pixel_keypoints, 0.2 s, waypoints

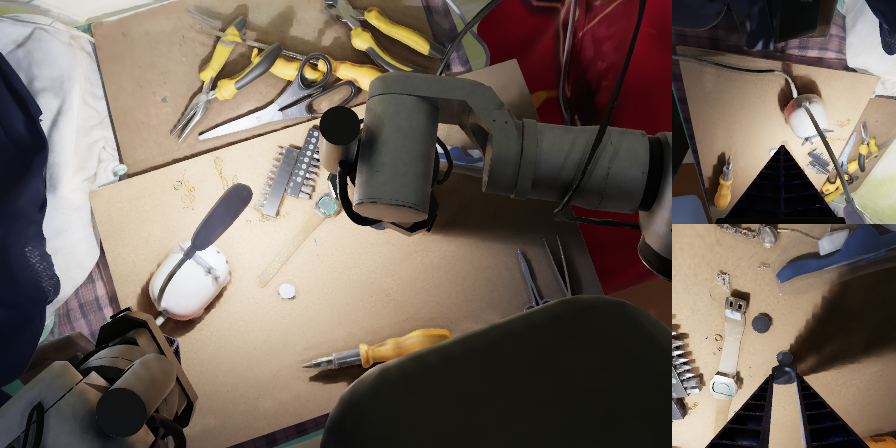R 50 -8 1034, 0 15 99, 91 40 -6, 24. L -171 127 903, 0 -10 100, -48 -87 -8, 0. Camera 1033, 0 -15 -99

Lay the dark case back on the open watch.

R544462493525479494554498494 L311729500
